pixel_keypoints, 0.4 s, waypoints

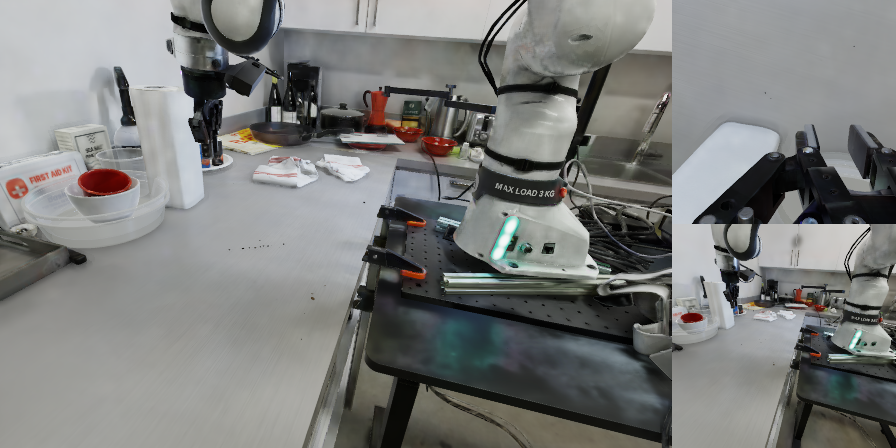R -265 -156 685, -16 78 60, -2 61 -79, 30. Camera 373, 7 -89 -45

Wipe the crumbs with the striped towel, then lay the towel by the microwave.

R416306709425374684413385689
